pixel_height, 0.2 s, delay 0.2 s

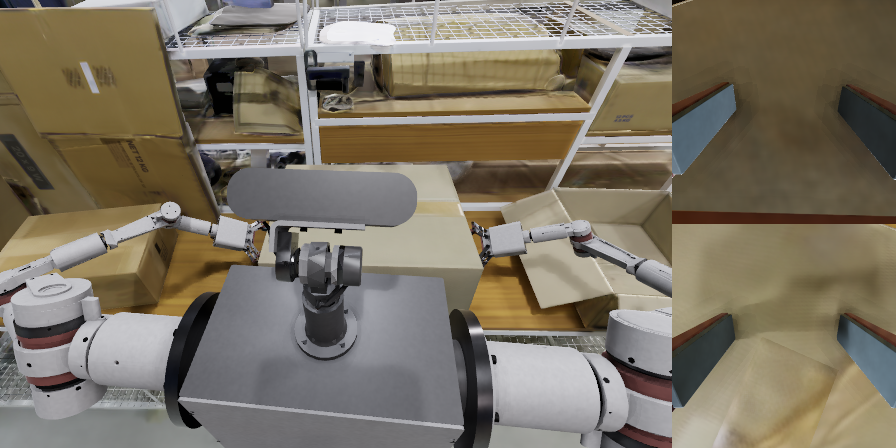R 328 794 688, -84 49 23, -5 36 -93, 75. L -201 787 715, 86 49 13, 5 -33 94, 75. Base. Head 0 47. Camera 981, -2 70 71, 100 3 0

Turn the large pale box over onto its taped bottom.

R454245198511498503496 L279241206513501495497 B500500500 E500500
